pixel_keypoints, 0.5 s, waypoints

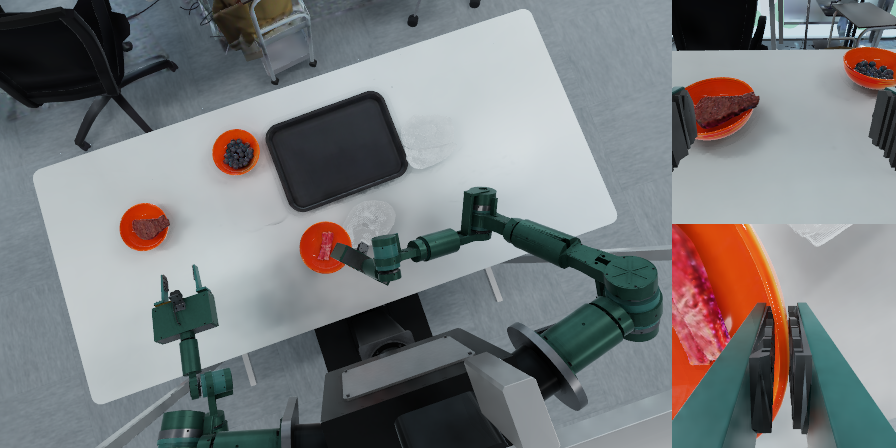R 34 99 1159, -29 -5 96, 84 46 27, 7. L -423 139 1070, -29 -84 45, 95 -31 4, 80. Camera 1296, 0 -11 -99

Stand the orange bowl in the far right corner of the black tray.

R527559480509548483514552481 L350639500363568500328585500
